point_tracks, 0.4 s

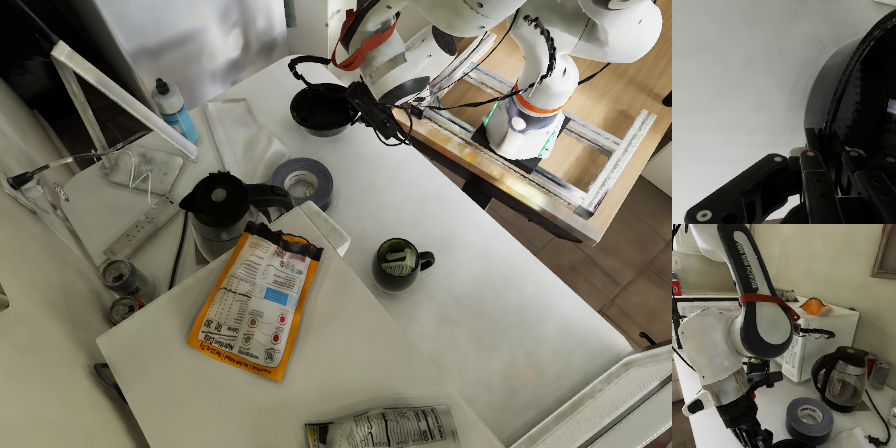R 43 -264 1081, -46 22 86, -69 -70 -19, 11. Camera 922, 0 -45 -89
0: (379.0, 96.4, 0.977)
1: (357.4, 123.6, 1.084)
2: (348.8, 114.3, 1.078)

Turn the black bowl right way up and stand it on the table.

0: (374.7, 105.3, 1.003)
1: (350.5, 124.7, 1.110)
2: (344.9, 119.4, 1.103)
